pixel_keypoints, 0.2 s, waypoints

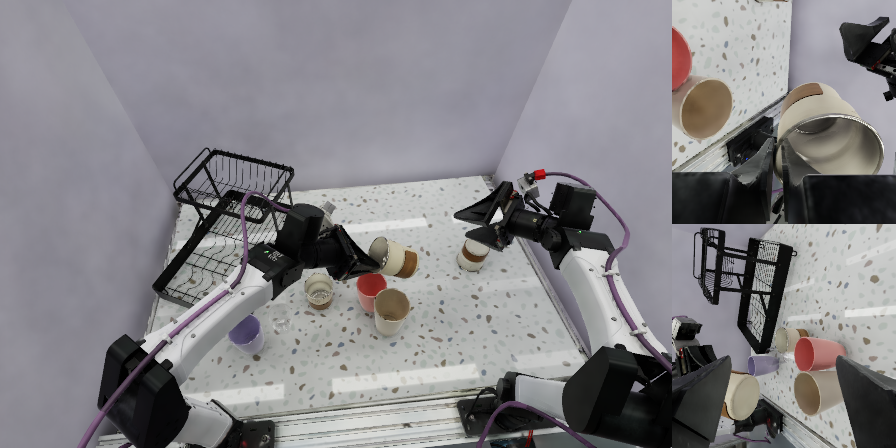R 293 -1 746, -65 -29 71, 55 48 69, 87. L 76 85 708, 79 0 61, 48 -63 -62, 6. Camera 873, -3 -63 -78

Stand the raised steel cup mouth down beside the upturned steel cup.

R682529475621474450626517471 L495538516549516479545525478
